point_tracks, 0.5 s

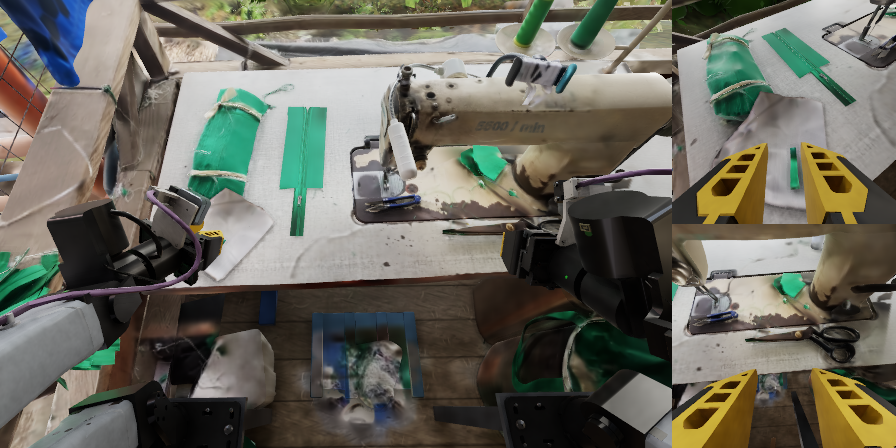R 279 24 481, 3 -28 96, 100 2 -2, 49. L -214 11 568, 36 -37 86, 87 45 -18, 28. Camera 566, 0 -47 -88
0: (594.2, 277.8, 0.366)
1: (509.7, 240.5, 0.482)
2: (559.4, 241.8, 0.480)
10: (146.5, 264.5, 0.465)
11: (218.9, 237.4, 0.563)
12: (195.4, 224.1, 0.572)

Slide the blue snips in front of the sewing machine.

0: (594.3, 277.8, 0.366)
1: (509.3, 240.4, 0.481)
2: (559.8, 241.7, 0.480)
10: (136.1, 268.4, 0.428)
11: (220.1, 241.2, 0.522)
12: (193.8, 223.8, 0.534)
